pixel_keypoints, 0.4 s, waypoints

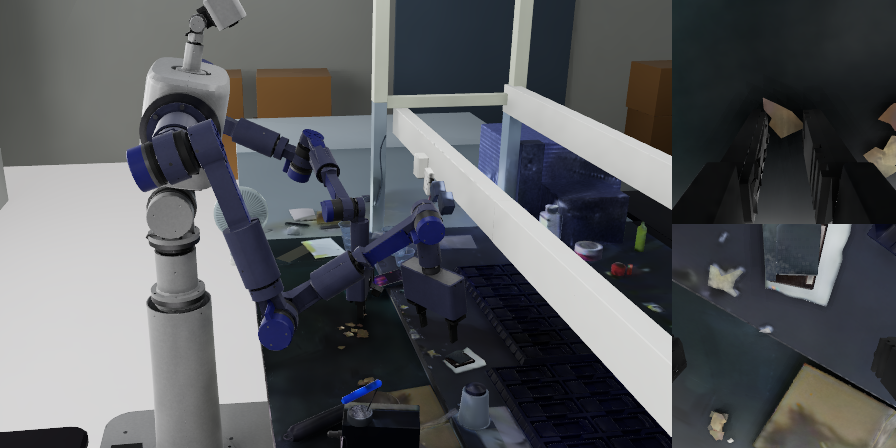R 220 226 1626, 16 88 45, 61 27 -74, 82. L 65 226 1944, 3 94 34, -22 34 -92, 15. Camera 869, 0 -94 -34

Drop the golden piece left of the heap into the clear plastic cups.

R596586500586644499618668502 L519515528522581531523576524
